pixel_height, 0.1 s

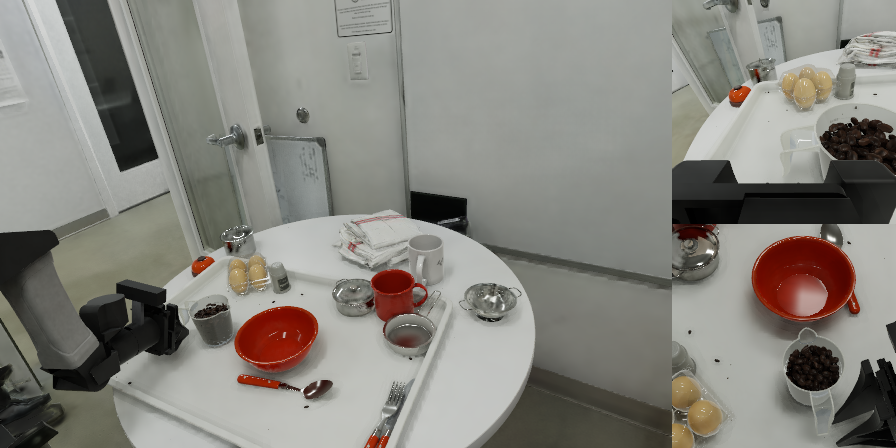R -416 557 696, 27 30 92, 93 15 -32, 30. Camera 587, -6 44 89, 99 13 0

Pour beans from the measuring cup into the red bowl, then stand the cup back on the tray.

R185322036506501498502
